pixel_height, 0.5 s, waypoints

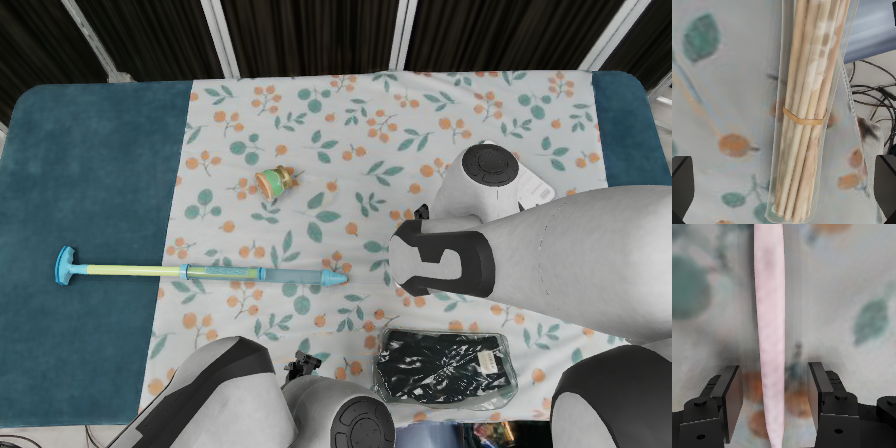R 190 845 282, 0 100 0, 66 0 -75, 34. L -85 771 16, -34 93 11, -34 -1 -94, 85. Camera 863, 0 93 37, 100 0 0

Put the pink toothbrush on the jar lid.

R437249016500500500501 L285413088502509503501
